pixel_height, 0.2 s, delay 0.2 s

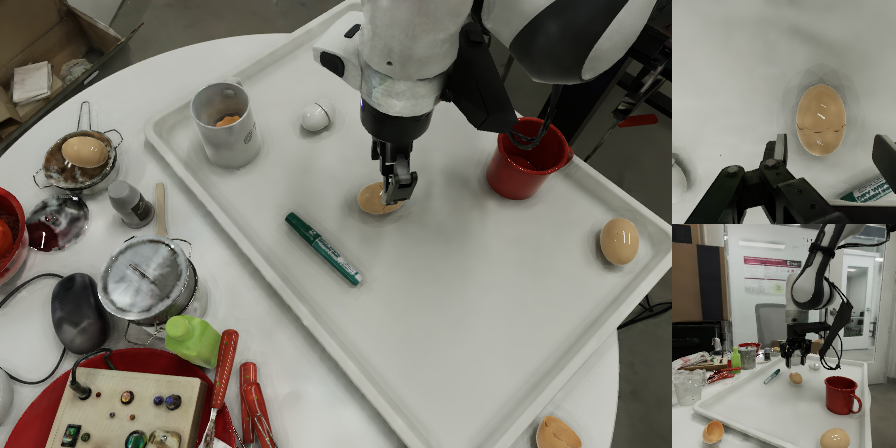R 59 516 331, 0 100 0, 15 0 -99, 64. Camera 596, 0 89 45, 100 0 0

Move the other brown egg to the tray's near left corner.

R382193039501495499500
